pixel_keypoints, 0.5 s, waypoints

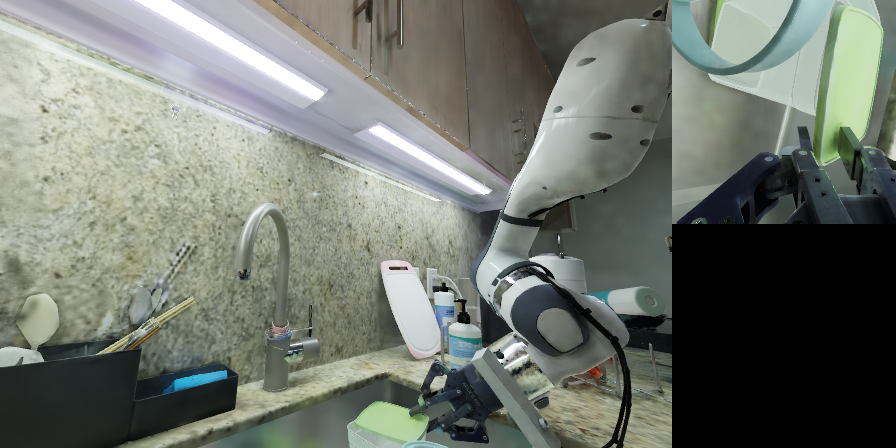R 153 351 485, -76 61 22, -51 -77 39, 26. Camera 230, 4 -98 18

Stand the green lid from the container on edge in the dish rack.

R642742501591806504578773498
